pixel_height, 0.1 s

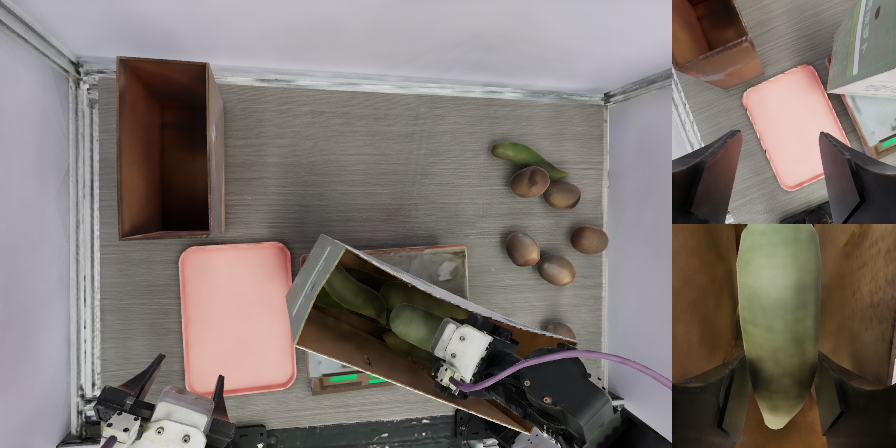R 251 543 -169, -48 83 28, 45 -4 89, 47. L -86 471 -172, 29 64 72, 93 0 -38, 65. Camera 852, 17 99 -1, 99 -17 0

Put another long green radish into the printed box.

R436336277492495492457 L189375381500500500499
